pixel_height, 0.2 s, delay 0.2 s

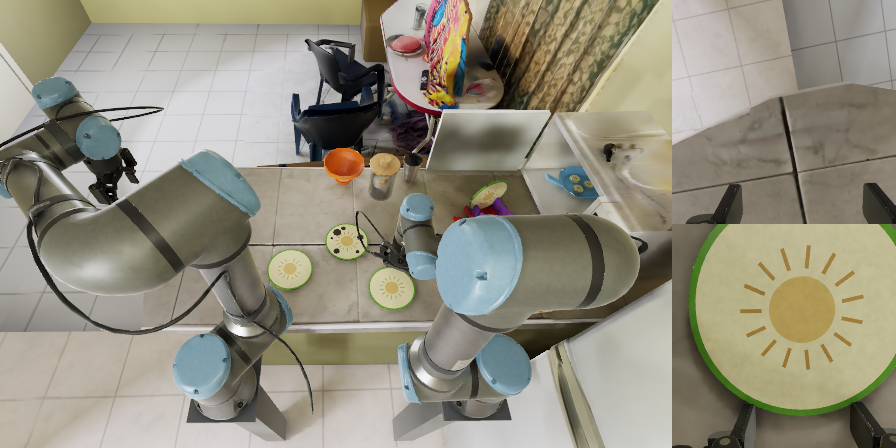R 206 988 528, 0 100 0, -92 0 40, 66. L -540 755 616, 0 100 0, 16 0 99, 79. Camera 997, 1 82 57, 100 -1 0

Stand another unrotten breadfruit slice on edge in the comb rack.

R397274009500500500499 L127194242500500500501
